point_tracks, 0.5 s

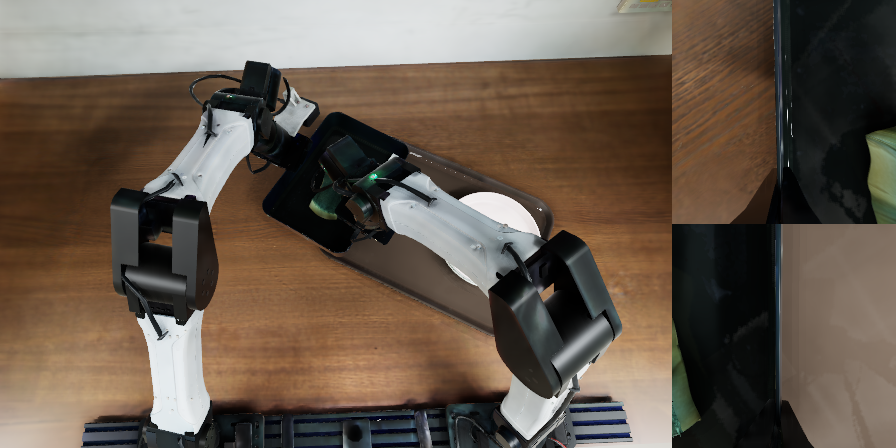R 57 -9 778, 3 12 99, 84 53 -8, 3. L -73 -129 829, 35 11 93, 84 40 -36, 3. Camera 790, 0 -36 -93
0: (370.8, 209.4, 0.659)
1: (361.9, 216.0, 0.779)
2: (372.4, 222.5, 0.777)
10: (268.6, 140.0, 0.717)
11: (303.8, 160.4, 0.825)
12: (294.3, 156.3, 0.833)

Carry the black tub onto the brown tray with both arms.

0: (417.8, 218.3, 0.640)
1: (399.7, 221.6, 0.760)
2: (409.5, 226.8, 0.760)
10: (303.8, 151.4, 0.690)
11: (333.1, 166.4, 0.801)
12: (323.9, 163.0, 0.807)
